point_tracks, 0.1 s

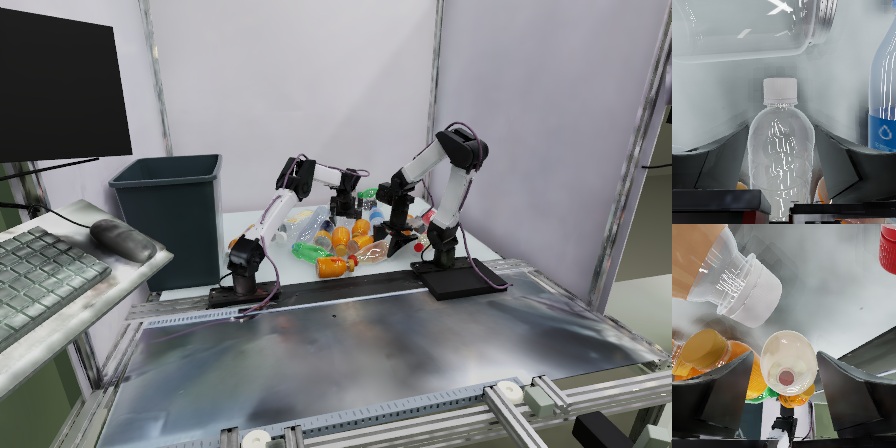R 165 85 1332, -13 93 35, 49 37 -79, 76. L 42 -1 1596, 9 50 86, 99 4 -13, 80. Camera 608, -2 -93 -37
0: (390.3, 216.2, 1.290)
1: (376.0, 243.2, 1.370)
2: (392.4, 254.9, 1.294)
10: (344.2, 208.0, 1.493)
11: (358.3, 224.2, 1.590)
12: (334.2, 223.2, 1.603)

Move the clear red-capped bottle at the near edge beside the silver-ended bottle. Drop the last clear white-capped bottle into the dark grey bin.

0: (390.2, 216.2, 1.291)
1: (379.2, 245.4, 1.355)
2: (388.9, 252.3, 1.311)
10: (344.1, 206.5, 1.489)
11: (353.4, 222.1, 1.590)
12: (338.9, 221.6, 1.597)
